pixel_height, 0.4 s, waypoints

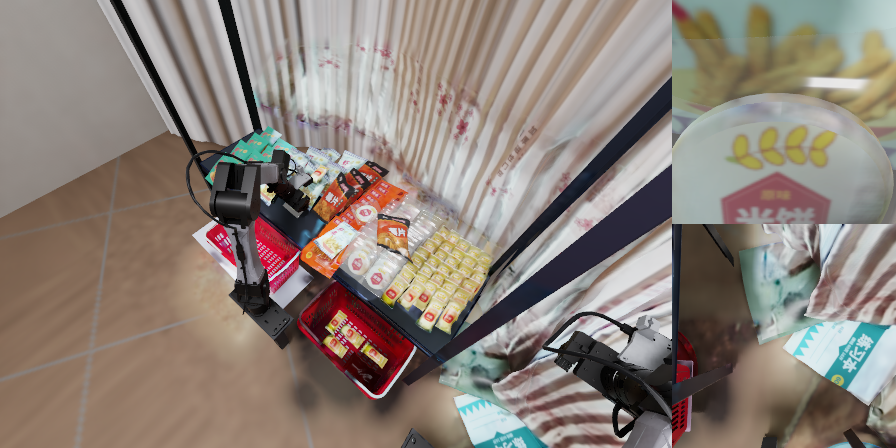R 451 561 89, 29 89 35, 75 1 -66, 94. L -147 833 711, 27 91 32, 72 3 -69, 92. Camera 867, 0 81 59, 100 0 0

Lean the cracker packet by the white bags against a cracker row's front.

R592369306 L299201027499502501491
